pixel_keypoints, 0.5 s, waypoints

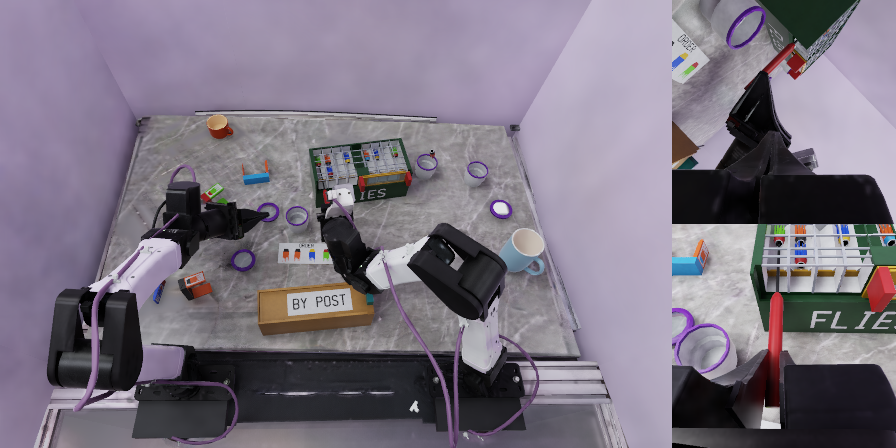R -14 -29 1027, -20 -72 67, 98 -15 13, 12. L -168 -22 941, 57 -23 79, -5 -97 -25, 0. Camera 965, 2 -51 -86

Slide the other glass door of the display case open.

R504538502490484502498482501 L383505500425479500426492500
